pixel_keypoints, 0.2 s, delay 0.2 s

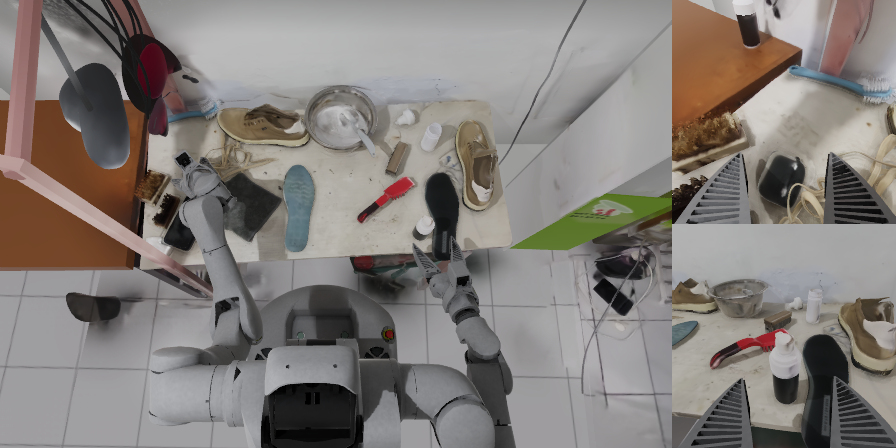R 267 57 1237, -16 -66 73, 98 -18 6, 96. L -440 -158 1352, -46 -26 85, 74 -64 21, 95. Camera 1302, 1 -29 -96

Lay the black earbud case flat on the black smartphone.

R611579500574536499618523500 L362432503369406502340438504
